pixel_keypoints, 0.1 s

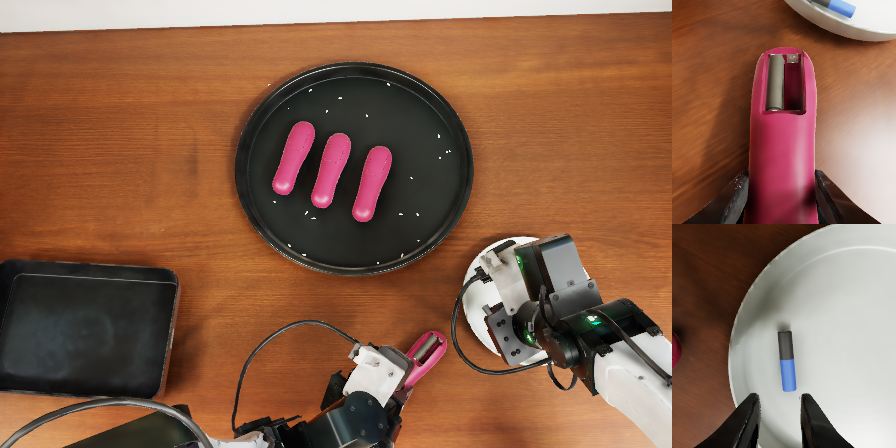R 222 122 865, -13 7 99, 89 -44 15, 21. L 79 215 876, 61 -23 76, 75 48 -46, 31. Camera 925, -3 -37 -93

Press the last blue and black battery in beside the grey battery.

R710650524657657520683630521 L505805500570755503548730497
